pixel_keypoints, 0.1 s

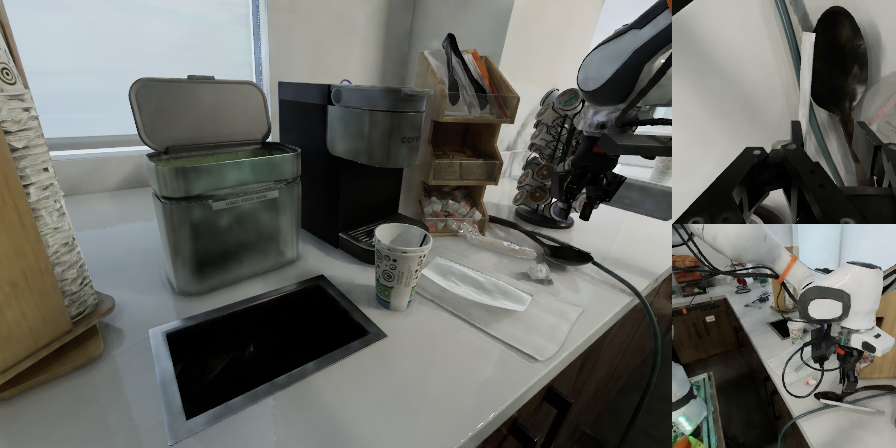R 502 -19 684, -3 91 41, -100 -3 -2, 43. Camera 340, 5 -91 -41

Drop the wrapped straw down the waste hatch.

R752399533745482532719480532
